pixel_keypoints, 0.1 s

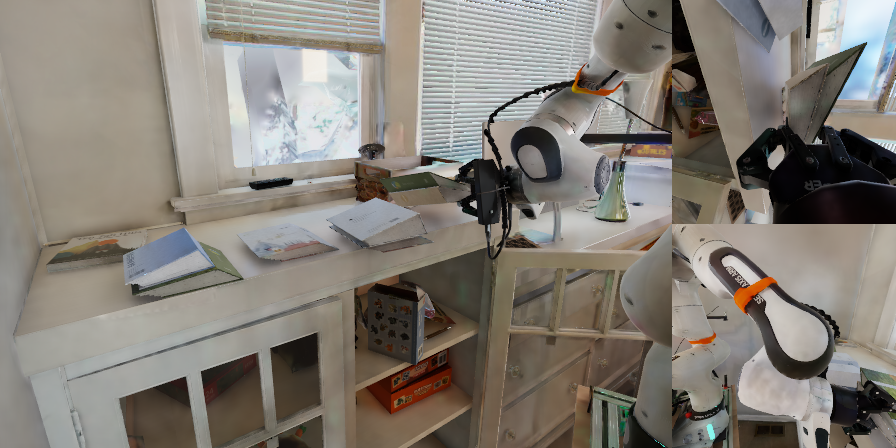R 295 -82 968, -51 1 86, -10 -99 -5, 44. Camera 277, -3 -96 -27

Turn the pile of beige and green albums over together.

R657444506617456505616441506
